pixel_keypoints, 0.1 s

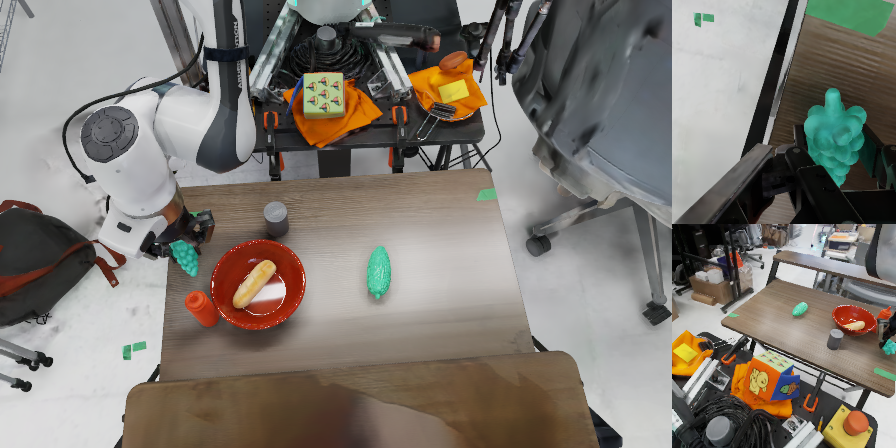R -266 49 898, -1 45 89, 94 -31 16, 41. Camera 862, 0 -45 -89

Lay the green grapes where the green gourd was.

R331492498346541503358535495
